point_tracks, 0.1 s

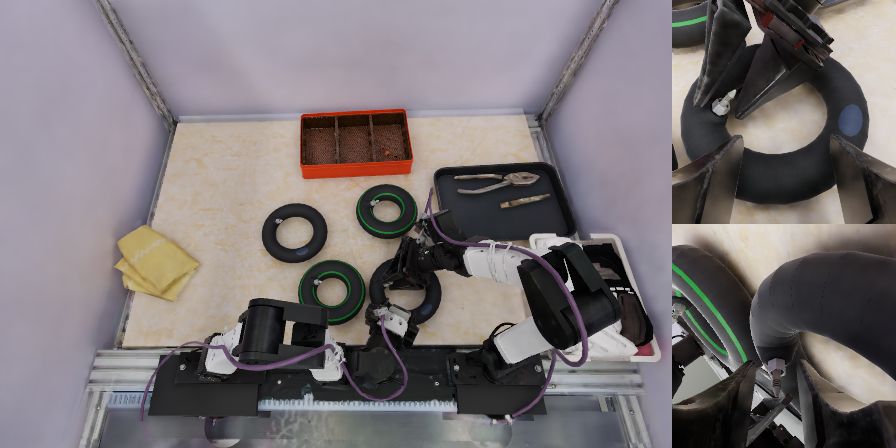R 128 136 985, -66 25 71, 71 53 47, 32. L 147 195 943, 48 -73 49, 88 40 -28, 65. Camera 979, -4 -48 -88
0: (429.9, 272.2, 0.899)
1: (382.1, 275.4, 0.973)
2: (395.9, 285.3, 0.997)
10: (377.3, 354.4, 0.884)
11: (416.9, 317.0, 0.932)
12: (383.1, 300.3, 0.955)

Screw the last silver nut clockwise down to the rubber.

0: (430.6, 272.0, 0.902)
1: (382.3, 275.5, 0.974)
2: (396.4, 286.4, 0.998)
10: (370.2, 356.7, 0.902)
11: (409.2, 322.2, 0.957)
12: (377.0, 304.0, 0.975)
